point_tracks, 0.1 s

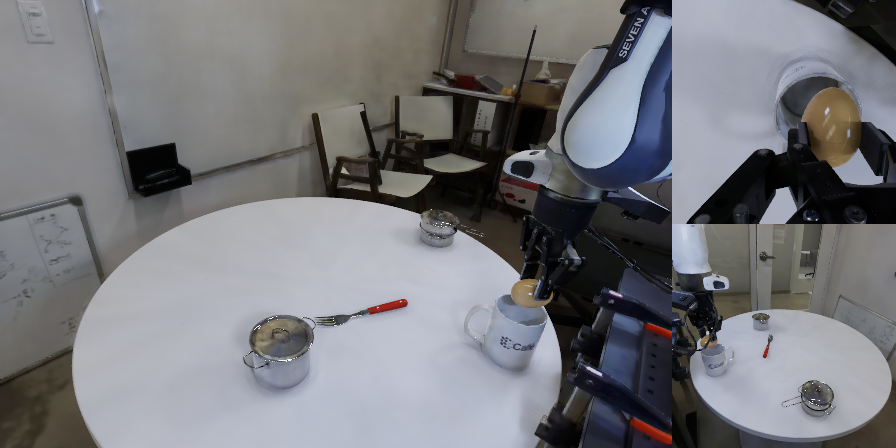R 310 95 617, -5 88 48, 3 48 -88, 42. Camera 513, 5 -88 -47
0: (559.1, 217.0, 0.559)
1: (525.2, 273.1, 0.644)
2: (543.8, 297.4, 0.590)

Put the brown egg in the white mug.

0: (554.5, 217.7, 0.564)
1: (527.3, 280.6, 0.631)
2: (533.6, 289.0, 0.612)
